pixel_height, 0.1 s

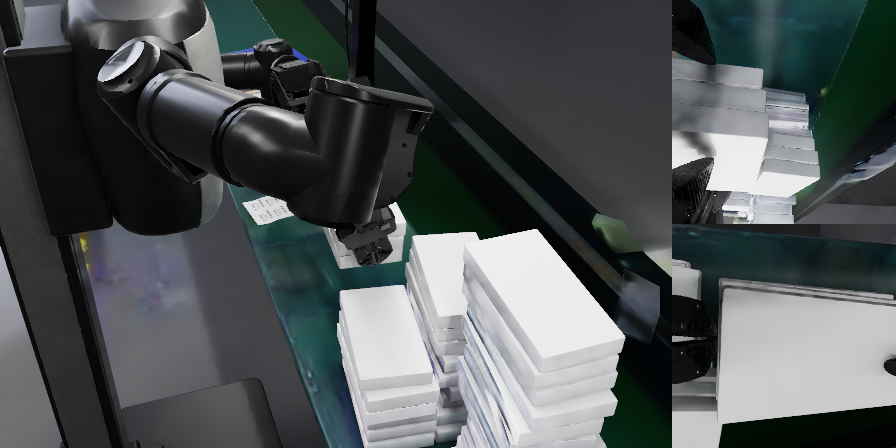R 60 729 960, 16 87 46, 93 -30 24, 0. L 21 708 1137, 41 55 -73, 22 -83 -51, 86. Camera 926, 0 57 82, 100 0 0

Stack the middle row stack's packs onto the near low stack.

R375259205502500499500 L350193227498503499497
